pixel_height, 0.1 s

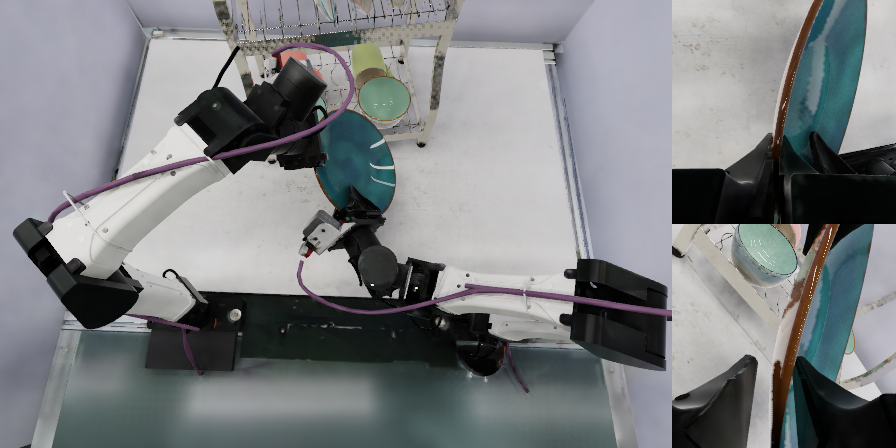R 16 638 253, -46 11 88, 61 -68 40, 28. L -31 578 304, 32 83 46, 94 -35 -1, 4. Camera 827, 0 95 30, 100 0 0

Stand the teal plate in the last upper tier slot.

R342193203502499505498 L320158248500500500496
